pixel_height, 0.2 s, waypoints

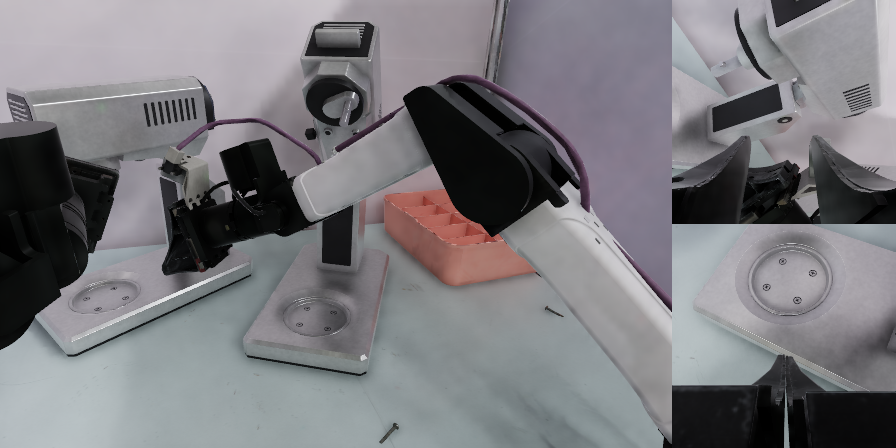R -240 301 556, -92 35 18, 21 6 98, 0. L -286 159 469, -50 -3 86, 37 -91 18, 43. Camera 399, 1 38 92, 100 -2 0

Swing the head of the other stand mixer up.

R165263086508511503500 L055163273515480481501
